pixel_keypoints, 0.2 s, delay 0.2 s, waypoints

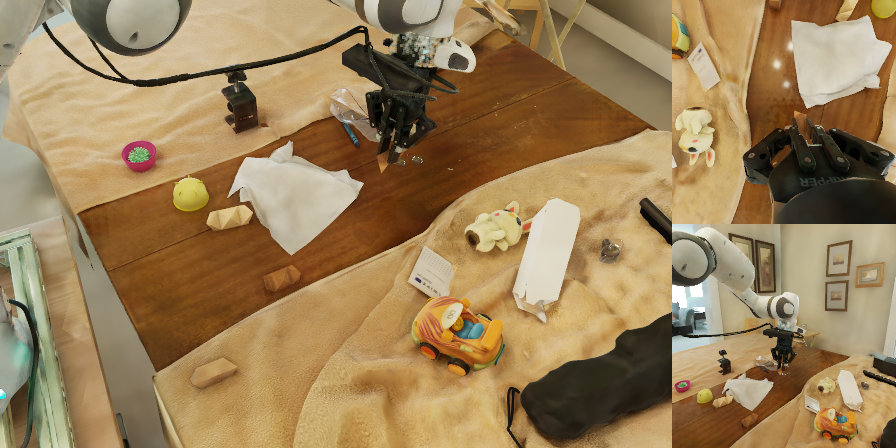R 87 -118 1092, -20 80 57, -70 -52 50, 21. Camera 777, 0 -69 -72

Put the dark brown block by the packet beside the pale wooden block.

R520302458509408465500400456
